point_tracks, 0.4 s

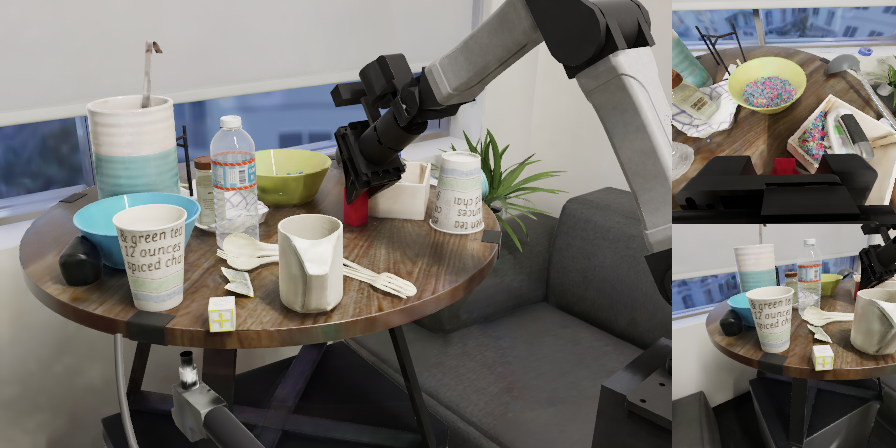R 36 -43 1106, -43 34 84, 84 -20 51, 27. Camera 405, 0 -93 -36
0: (395.6, 166.7, 1.006)
1: (345.9, 200.0, 1.094)
2: (370.1, 194.8, 1.118)

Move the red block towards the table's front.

0: (404.6, 144.5, 0.978)
1: (359.5, 179.7, 1.072)
2: (369.9, 177.6, 1.083)
